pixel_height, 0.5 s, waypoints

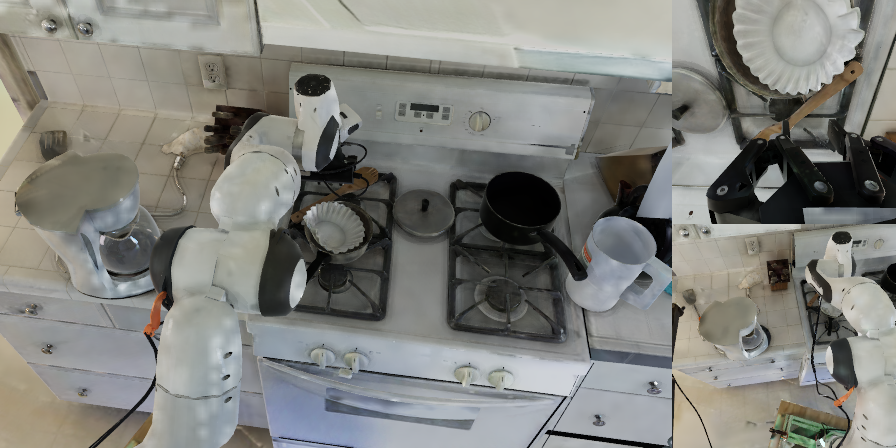R -2 1058 958, 10 98 19, -99 7 15, 48. Camera 1201, 1 79 61, 100 -1 0

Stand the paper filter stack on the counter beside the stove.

R320209155480429502501
